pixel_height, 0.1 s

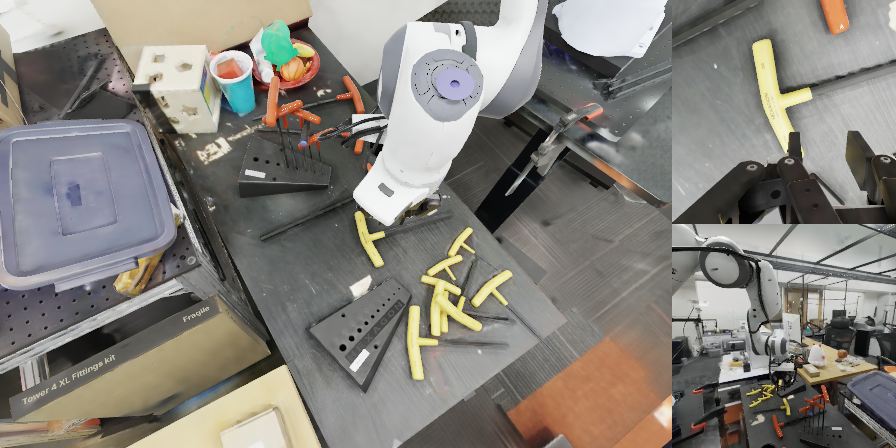R 101 584 305, -1 100 10, 100 1 1, 34. Camera 706, 0 89 45, 100 0 0

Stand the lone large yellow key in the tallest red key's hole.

R386244117501451498501
